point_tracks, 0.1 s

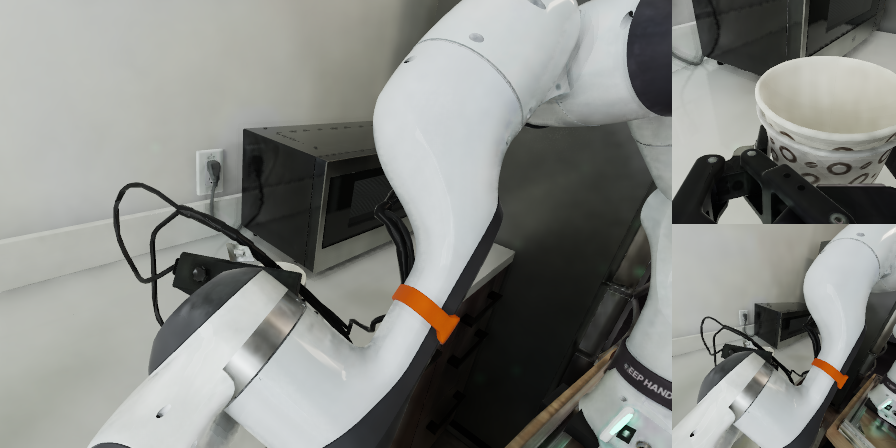R -91 117 572, 11 -15 98, 98 16 -8, 78. Camera 503, 12 -90 -41
0: (250.1, 335.0, 0.454)
1: (245.3, 294.7, 0.576)
2: (307.7, 306.4, 0.568)

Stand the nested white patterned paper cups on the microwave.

0: (256.2, 302.2, 0.457)
1: (250.1, 269.0, 0.579)
2: (312.1, 280.2, 0.571)
